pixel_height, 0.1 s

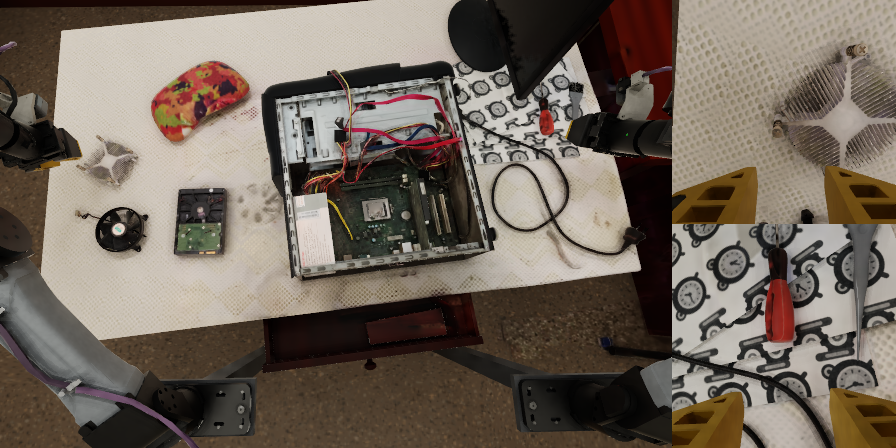R 499 609 340, -13 83 54, 98 20 -8, 39. L -537 616 287, -4 99 14, 93 -1 36, 30. Camera 706, 0 97 24, 100 0 0

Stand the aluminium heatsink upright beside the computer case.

R583133097500500500501 L066157083500500501499
